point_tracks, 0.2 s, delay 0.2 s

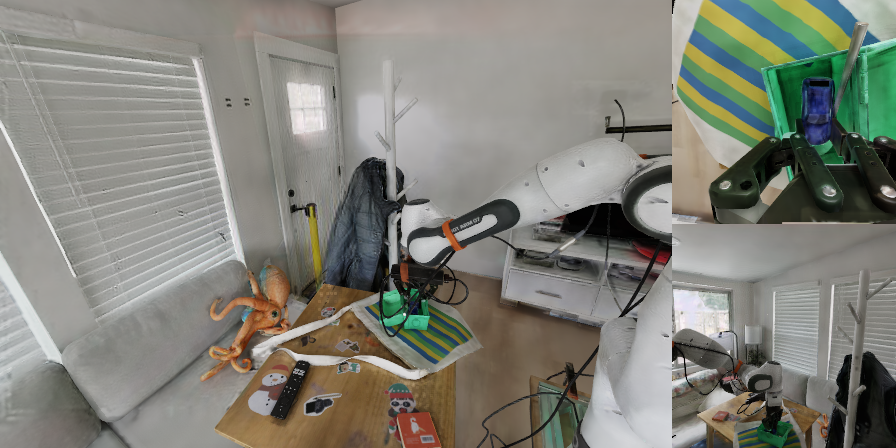R 255 258 883, 7 93 37, -93 -7 37, 31. Camera 632, -7 -93 -36
0: (415.8, 271.5, 0.839)
1: (422.8, 304.8, 0.873)
2: (406.5, 302.0, 0.892)

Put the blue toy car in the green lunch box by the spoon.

0: (415.8, 271.5, 0.839)
1: (424.8, 305.2, 0.871)
2: (404.4, 301.7, 0.894)
